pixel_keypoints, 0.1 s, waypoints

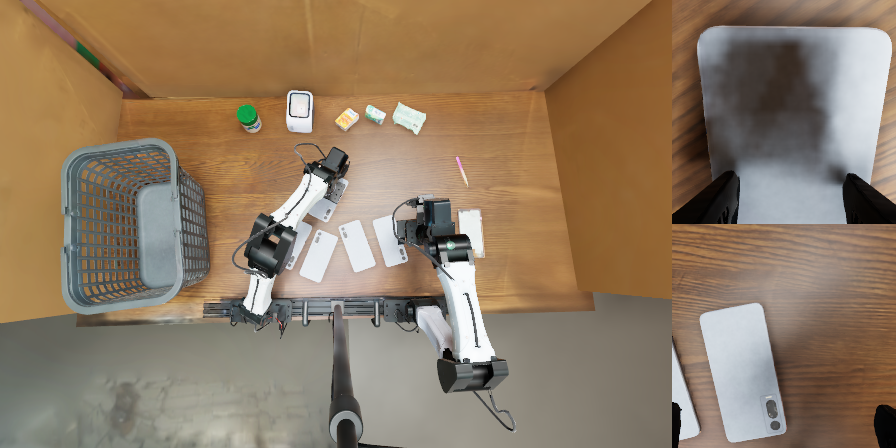R 233 7 854, -2 -18 98, 100 -9 1, 94. L -21 -113 1020, 7 5 100, 88 46 -8, 51. Camera 1019, 0 -15 -99

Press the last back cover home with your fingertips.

R593517500559506499599501501 L491447515502461514486449512
